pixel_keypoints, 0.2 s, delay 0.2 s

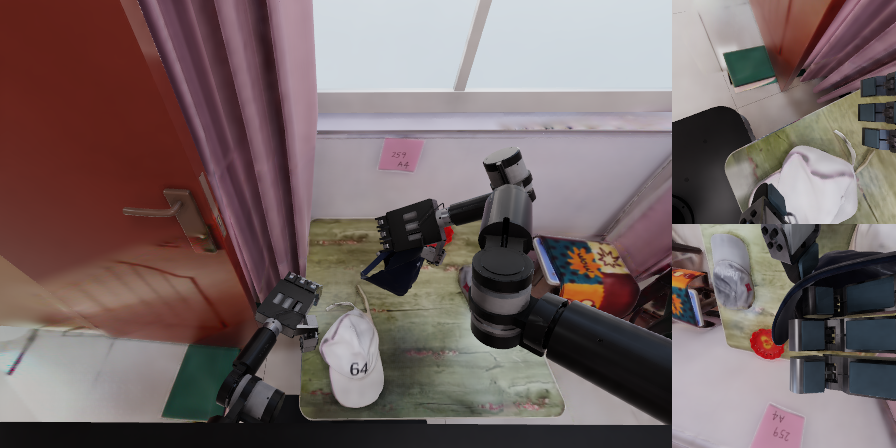R 232 64 878, 60 13 79, 70 39 -60, 0, tips -113 -75 121, -90 -86 111, -57 -91 106, -34 -106 98. L -90 289 870, -13 82 55, -30 -56 77, 114, tips -111 41 144, -162 175 127, -136 197 129, -110 216 121. Base. Camera 1088, 0 -66 -75

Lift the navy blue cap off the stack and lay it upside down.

R566525530582530524587537524t500501501i500500501m500500500r500500500 L471613500462630500473690500t500500500i500500500m501499500r500500500 B500500500
